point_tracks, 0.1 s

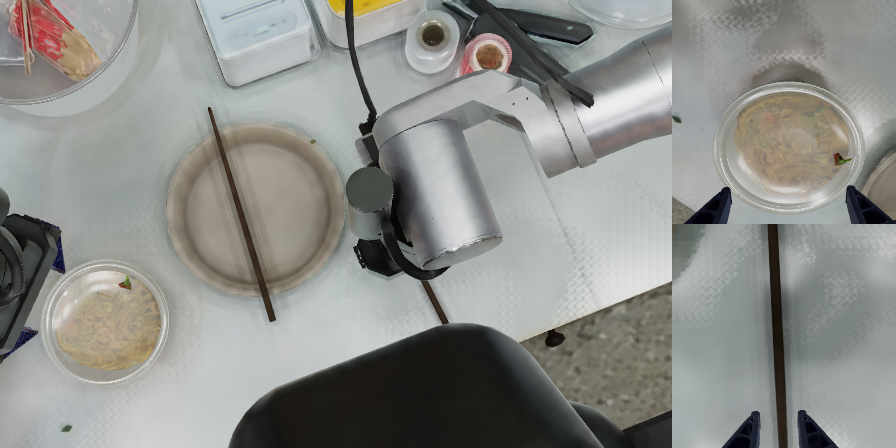R 86 32 1013, 0 18 98, 91 -41 7, 21. L -272 69 903, 1 18 98, 37 -91 16, 60. Camera 1063, 0 -18 -98
0: (429.7, 235.5, 0.895)
1: (400.7, 262.6, 1.012)
2: (436.5, 246.4, 1.015)
10: (-3.2, 284.0, 0.784)
11: (59.8, 259.3, 0.909)
12: (23.6, 339.2, 0.896)

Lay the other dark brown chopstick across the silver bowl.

0: (428.1, 238.5, 0.912)
1: (399.7, 265.1, 1.028)
2: (435.0, 248.8, 1.032)
10: (-3.1, 284.0, 0.785)
11: (59.9, 259.1, 0.909)
12: (23.5, 339.2, 0.896)
